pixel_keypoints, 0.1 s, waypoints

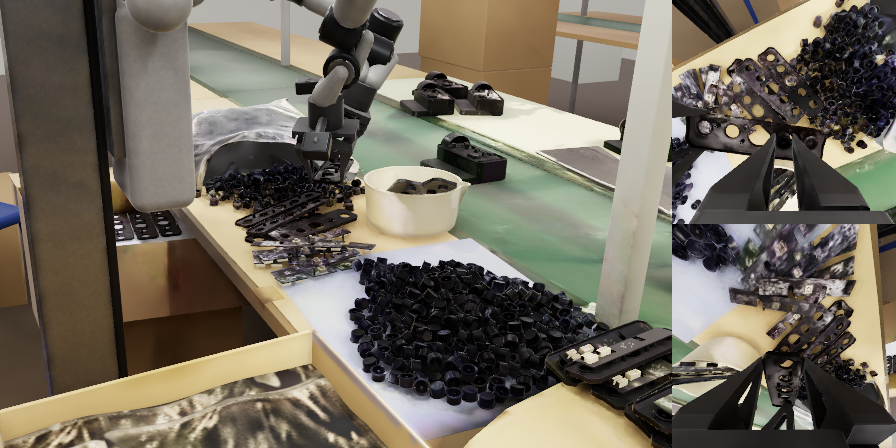R -15 -81 1272, 1 88 48, -99 -6 14, 48. L -5 -132 1371, -40 86 31, -1 -34 94, 20. Camera 493, 2 -94 -35

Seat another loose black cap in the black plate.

R490327500506430501477427499 L527307505500394500500399510
